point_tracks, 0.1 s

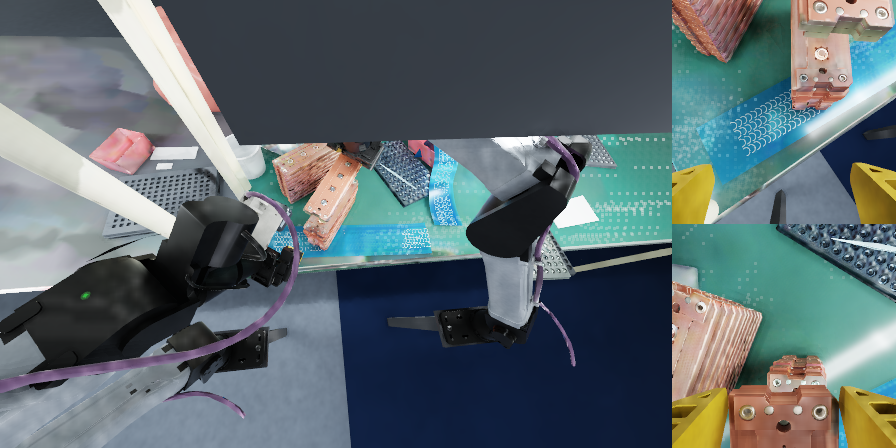R 44 -170 493, 2 3 100, 87 49 -3, 60. L -121 38 405, 25 -16 95, 89 43 -16, 76. Camera 557, 5 -43 -90
0: (358.5, 130.4, 0.373)
1: (339.7, 146.6, 0.494)
2: (368.3, 162.3, 0.491)
10: (231.5, 264.2, 0.290)
11: (296.4, 254.0, 0.397)
12: (256.1, 232.5, 0.412)

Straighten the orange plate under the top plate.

0: (351.2, 141.5, 0.398)
1: (344.4, 160.8, 0.519)
2: (358.0, 167.4, 0.515)
10: (231.4, 264.2, 0.290)
11: (296.6, 254.0, 0.397)
12: (255.9, 232.4, 0.412)
